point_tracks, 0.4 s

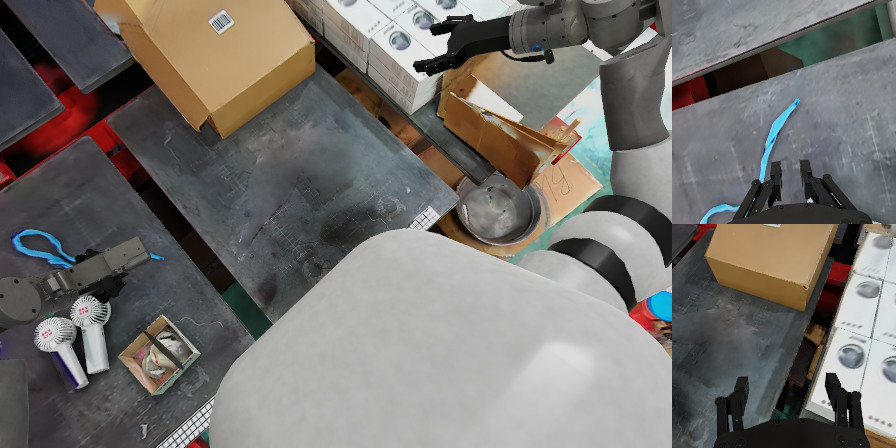R 151 -287 697, -74 -11 67, 40 -87 30, 72. L -384 80 754, 8 -9 99, 47 88 5, 19. Camera 816, 0 -33 -95
0: (502.5, 33.6, 0.617)
1: (419.4, 69.0, 0.683)
2: (438.3, 26.8, 0.711)
10: (70.8, 285.3, 0.635)
11: (123.4, 278.8, 0.755)
12: (112.6, 259.6, 0.754)

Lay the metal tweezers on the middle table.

10: (80.9, 285.5, 0.640)
11: (129.6, 289.5, 0.758)
12: (131.5, 268.0, 0.760)
